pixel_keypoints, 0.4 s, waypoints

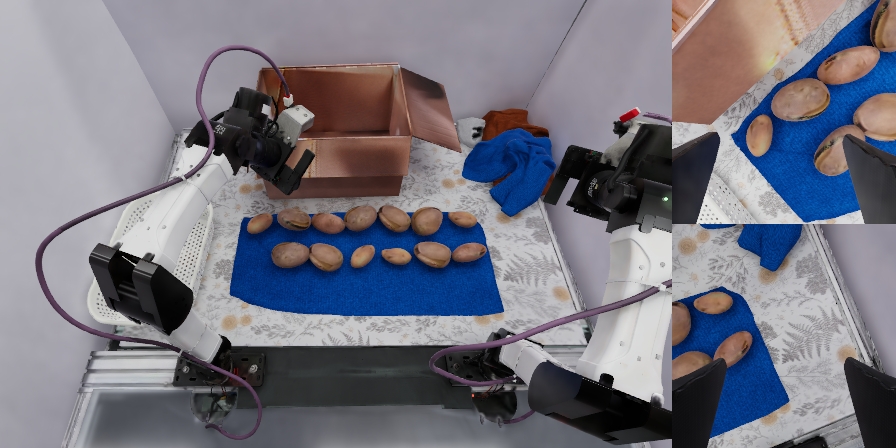R 445 -46 650, 30 -25 92, 92 32 -21, 84. L -122 -118 787, 34 -6 94, 75 61 -23, 92. Camera 852, -2 -51 -86

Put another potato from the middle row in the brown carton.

R765484500707449501771477499 L417475579453533543440472574
